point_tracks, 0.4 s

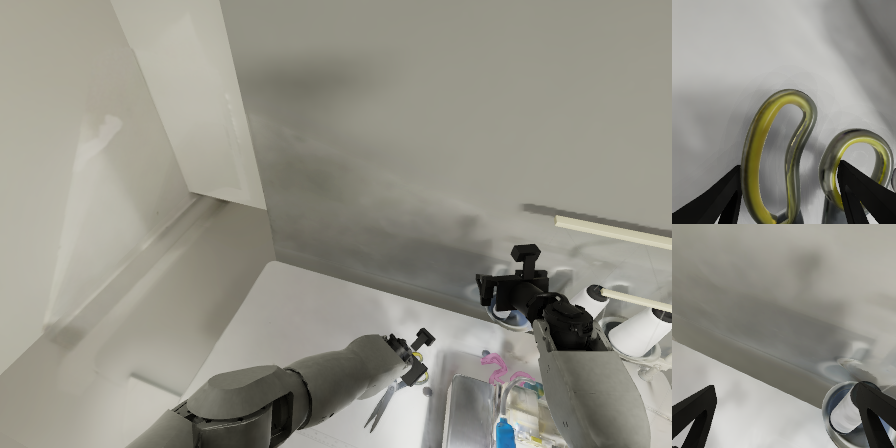R 368 119 750, -6 -26 96, 100 -8 4, 89. L 206 404 947, 35 47 81, 61 54 -58, 60. Base. Camera 975, -2 -71 -71
0: (532.3, 302.7, 0.634)
1: (475.2, 278.7, 0.748)
2: (522.4, 274.7, 0.752)
10: (400.2, 359.6, 0.850)
11: (418.8, 376.8, 0.924)
12: (398.1, 354.6, 0.970)
base: (0.000, 0.000, 0.000)

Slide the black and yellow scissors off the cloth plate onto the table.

0: (532.2, 302.7, 0.634)
1: (475.2, 278.7, 0.748)
2: (522.4, 274.7, 0.752)
10: (391.3, 361.6, 0.846)
11: (410.3, 380.6, 0.917)
12: (393.0, 357.4, 0.964)
